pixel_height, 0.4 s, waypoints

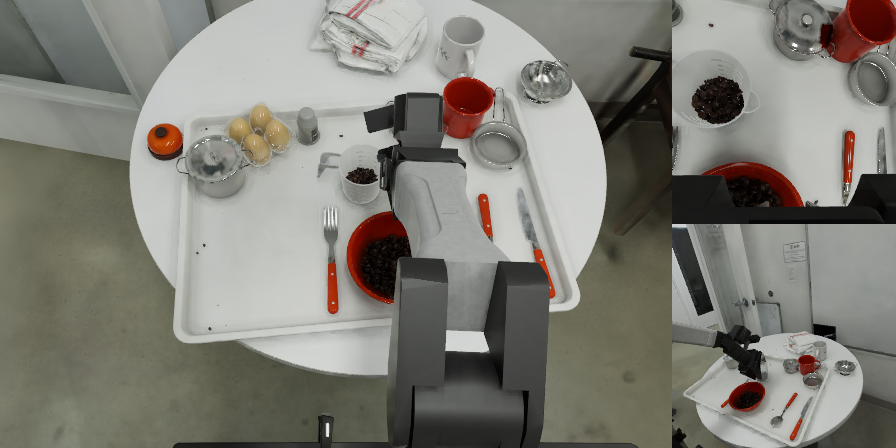R 129 675 366, 15 85 50, 96 -24 13, 31. Camera 803, 0 89 45, 100 0 0

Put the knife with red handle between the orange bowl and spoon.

R533246096476506504500
